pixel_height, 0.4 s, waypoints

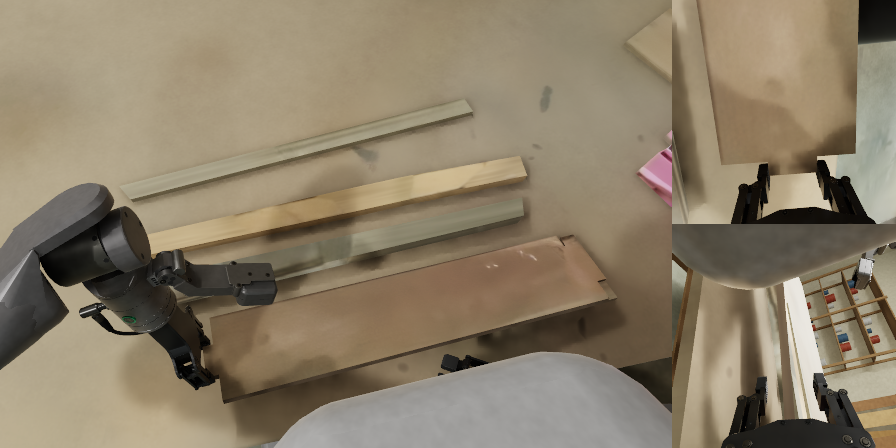R 144 694 71, -93 12 36, 0 -94 34, 44. L -170 694 88, 20 94 -27, 27 -32 -91, 45. Camera 777, 0 93 37, 100 0 0

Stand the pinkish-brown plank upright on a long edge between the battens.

R449374083500500500499 L205359086500500500455
